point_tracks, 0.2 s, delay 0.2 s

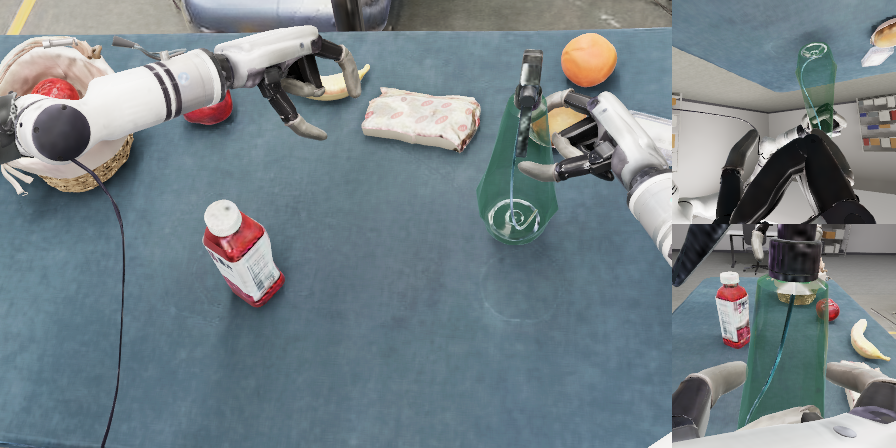R 214 -88 816, -92 -2 40, 21 -87 44, 55, tips -8 91 125, -21 135 148, -25 71 85, -41 83 72, -57 78 64. L -1 -126 826, 81 59 4, 55 -78 31, 56, tips 32 87 123, 55 134 139, 39 76 68, 54 84 58, 67 81 46. Camera 885, -14 -50 -85
0: (648.8, 140.4, 0.768)
1: (527.2, 172.3, 0.800)
2: (533.5, 116.0, 0.833)
3: (-0.008, 0.091, 0.125)
4: (-0.021, 0.135, 0.148)
5: (-0.025, 0.071, 0.085)
6: (-0.041, 0.083, 0.072)
7: (-0.057, 0.078, 0.064)
10: (247.5, 46.9, 0.822)
11: (353.6, 86.7, 0.838)
12: (315.9, 136.5, 0.814)
13: (0.032, 0.087, 0.123)
14: (0.055, 0.134, 0.139)
15: (0.039, 0.076, 0.068)
16: (0.054, 0.084, 0.058)
17: (0.067, 0.081, 0.046)

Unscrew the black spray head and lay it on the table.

0: (589.0, 139.8, 0.783)
1: (474.8, 160.8, 0.820)
2: (476.1, 138.5, 0.834)
10: (247.4, 46.9, 0.822)
11: (352.9, 87.4, 0.838)
12: (316.4, 135.7, 0.815)
14: (0.055, 0.135, 0.139)
